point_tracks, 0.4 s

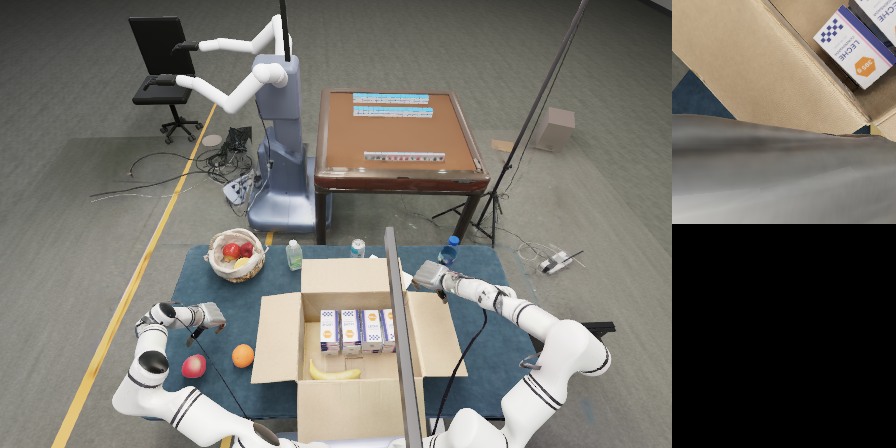R 304 223 1123, 13 81 57, -72 -32 62, 84, tips -29 79 131, -43 150 141, -39 72 81, -50 83 67, -67 79 58. L -433 370 1153, -24 93 28, 55 -11 83, 96, tips 27 69 136, 47 154 144, 39 75 76, 52 82 65, 66 79 53. Camera 1277, 1 -66 -75
0: (432.7, 266.1, 1.055)
1: (446.5, 301.6, 1.091)
2: (417.6, 287.2, 1.155)
3: (-0.029, 0.079, 0.131)
4: (-0.043, 0.150, 0.141)
5: (-0.039, 0.072, 0.081)
6: (-0.050, 0.083, 0.067)
7: (-0.067, 0.079, 0.058)
10: (208.3, 305.5, 1.120)
11: (218.0, 331.0, 1.201)
12: (187.2, 344.3, 1.105)
13: (0.027, 0.069, 0.136)
14: (0.047, 0.154, 0.144)
15: (0.039, 0.075, 0.076)
16: (0.052, 0.082, 0.065)
17: (0.066, 0.079, 0.053)

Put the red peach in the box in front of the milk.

0: (432.7, 266.1, 1.055)
1: (447.3, 302.1, 1.090)
2: (416.8, 286.8, 1.157)
3: (-0.029, 0.080, 0.130)
10: (201.7, 317.7, 1.154)
11: (212.5, 342.0, 1.237)
12: (179.7, 355.8, 1.136)
13: (0.027, 0.070, 0.136)
